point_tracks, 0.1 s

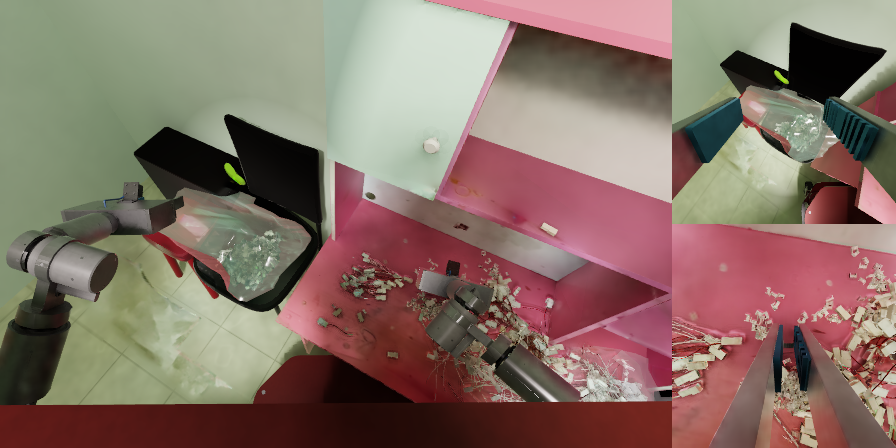R 274 145 821, 17 6 98, 95 25 -18, 10. L -378 -46 685, -1 -27 96, 100 -2 0, 74. Base. Camera 845, 0 -54 -84
0: (451.6, 286.7, 0.703)
1: (437.0, 278.9, 0.824)
2: (448.7, 282.2, 0.819)
10: (123.9, 216.2, 0.569)
11: (181.3, 202.2, 0.685)
12: (137.3, 202.9, 0.685)
base: (0.000, 0.000, 0.000)

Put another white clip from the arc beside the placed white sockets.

0: (422.4, 317.0, 0.696)
1: (406.4, 305.4, 0.816)
2: (415.6, 305.5, 0.816)
10: (123.9, 216.3, 0.569)
11: (181.3, 202.2, 0.685)
12: (137.3, 202.9, 0.685)
